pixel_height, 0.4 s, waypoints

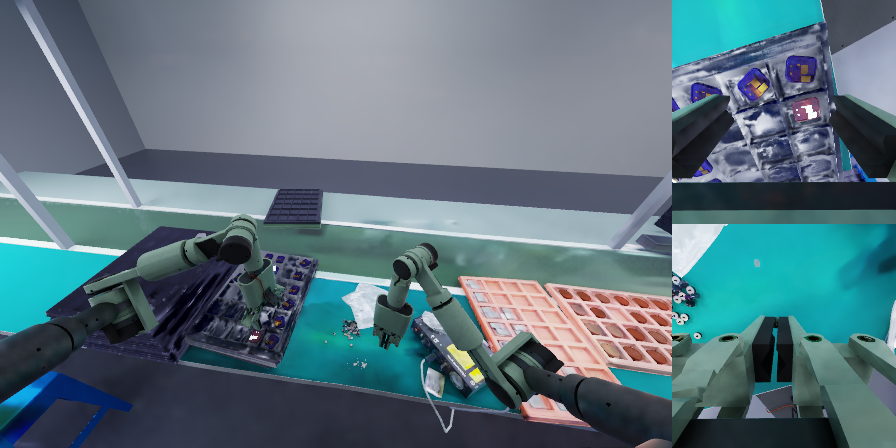R 160 717 383, -1 100 0, 88 1 -47, 3. L -201 624 414, 0 100 -1, -46 0 -89, 73. Base. Camera 780, 0 57 82, 100 -1 0

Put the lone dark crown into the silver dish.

R426364067500526501497 L268316156500500500502 B500500500
